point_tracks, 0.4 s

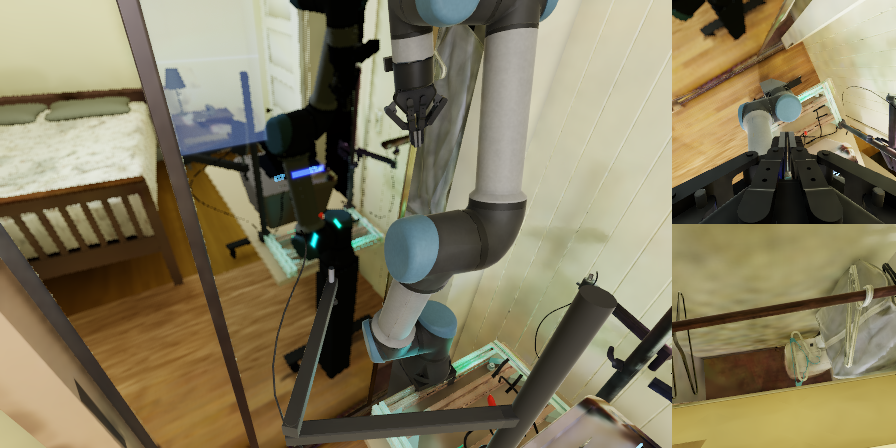R 173 -185 691, 19 81 56, 98 -17 -9, 1. Camera 1039, 0 -83 -56
0: (413.6, 78.1, 0.624)
1: (411.7, 138.5, 0.692)
2: (421.6, 136.6, 0.690)

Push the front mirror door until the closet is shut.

0: (377.7, 81.6, 0.575)
1: (376.1, 142.6, 0.657)
2: (382.1, 137.9, 0.666)
